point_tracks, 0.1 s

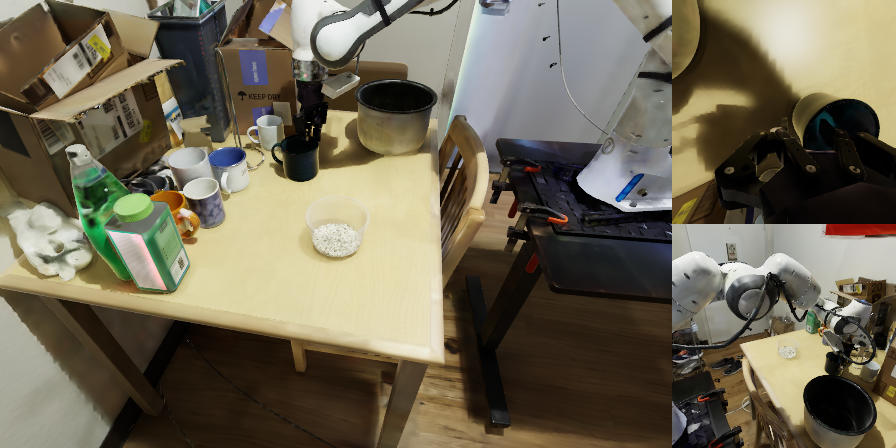R -66 -229 1000, -2 80 59, -46 52 -72, 45. Camera 590, 0 -73 -68
0: (311.2, 97.1, 0.929)
1: (317.9, 137.0, 1.023)
2: (305.8, 145.4, 0.977)

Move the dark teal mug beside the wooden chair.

0: (308.8, 98.8, 0.933)
1: (311.1, 140.7, 1.015)
2: (306.4, 143.8, 0.997)
